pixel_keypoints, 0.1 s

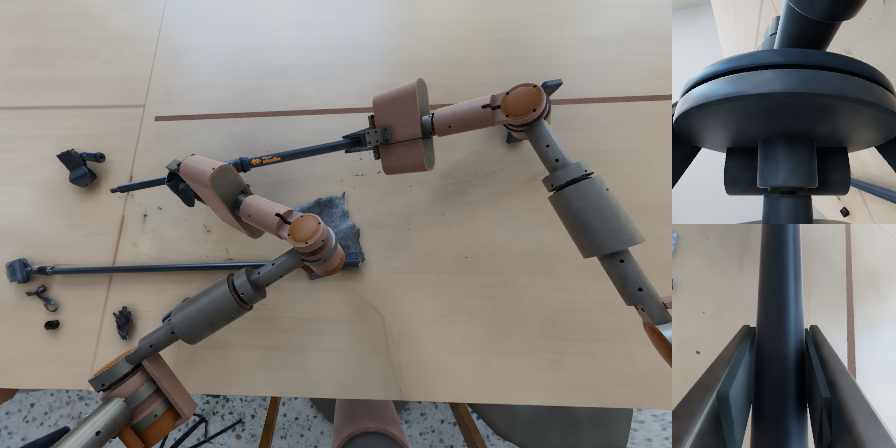R 31 -164 561, -75 -1 66, -19 -95 -23, 20. L -270 -77 511, -80 -30 52, 26 60 75, 74. Camera 613, -4 -23 -97

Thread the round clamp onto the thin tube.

R569362500516388496514372504 L408460504377449476360418536
